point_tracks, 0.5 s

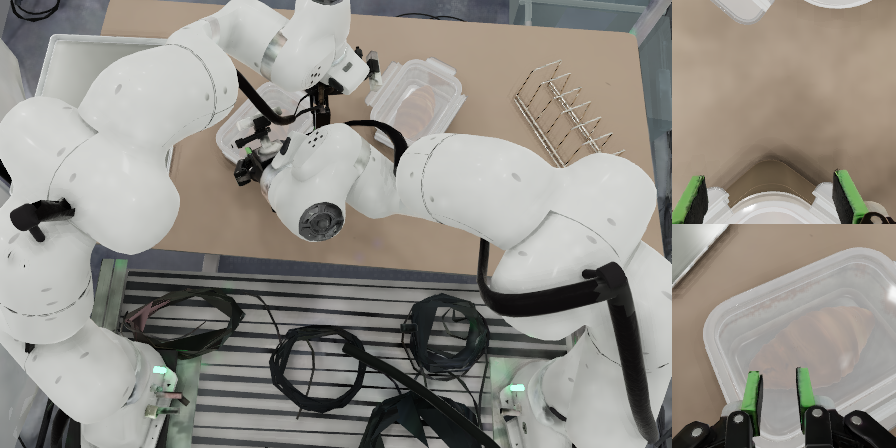R -149 -141 1173, -38 -40 83, 88 -44 19, 22. L -41 -223 1236, -7 39 92, 14 92 -37, 80. Camera 1114, 1 -37 -93
0: (277.0, 171.0, 1.073)
1: (248.3, 155.1, 1.169)
2: (268.1, 145.9, 1.177)
10: (318.7, 78.1, 1.125)
11: (319.1, 135.4, 1.217)
12: (312.9, 93.3, 1.254)

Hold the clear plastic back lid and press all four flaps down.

0: (278.0, 173.7, 1.080)
1: (249.7, 158.3, 1.177)
2: (269.4, 149.1, 1.184)
10: (315.0, 79.9, 1.131)
11: (315.6, 136.8, 1.222)
12: (309.1, 94.7, 1.260)
